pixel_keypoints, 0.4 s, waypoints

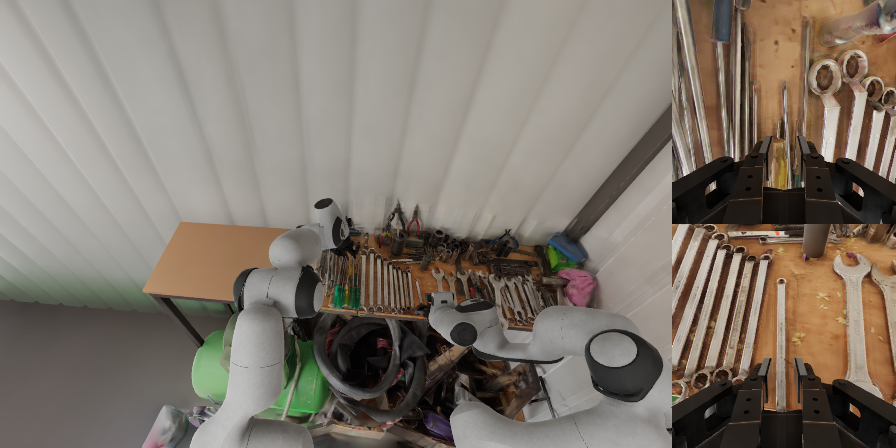R 346 315 1192, -3 2 100, 100 -3 3, 20. L 60 141 1331, 32 66 68, 94 -14 -30, 22. Camera 1146, 1 -66 -75

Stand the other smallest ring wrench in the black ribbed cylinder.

R600643506585630506593629505 L505523500518548501510550499
